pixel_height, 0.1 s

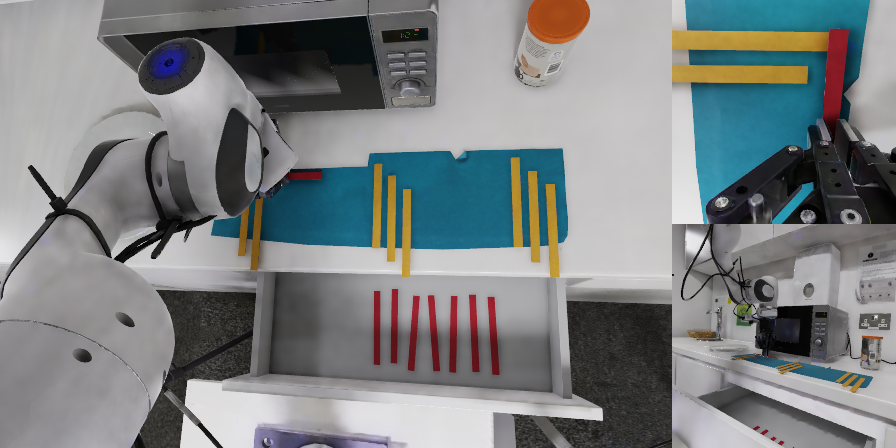R -233 692 244, 0 100 0, 4 0 100, 11. Camera 714, -19 96 22, 98 20 0

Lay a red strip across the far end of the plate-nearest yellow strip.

R282176022500500500489
